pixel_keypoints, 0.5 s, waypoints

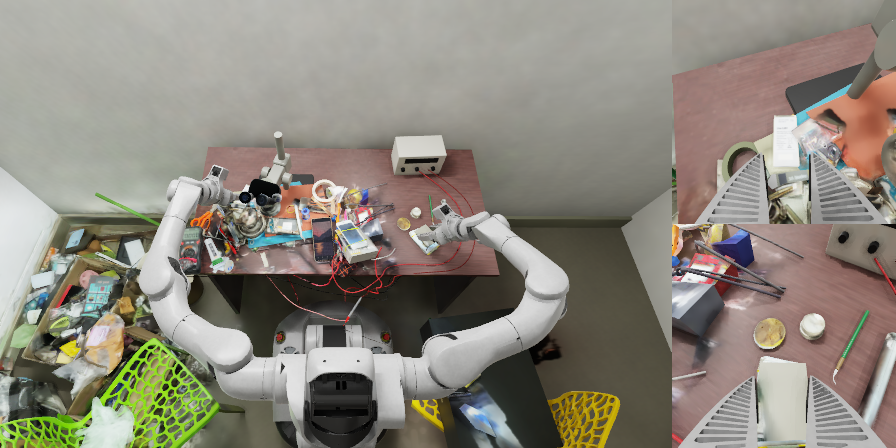R 349 33 1503, -29 7 95, 82 -50 29, 57. L -390 -113 1502, 17 -4 98, 93 32 -15, 49. Camera 1388, 2 -48 -88

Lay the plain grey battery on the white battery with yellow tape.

R604516515582524515595512512 L386455500407460501393453499
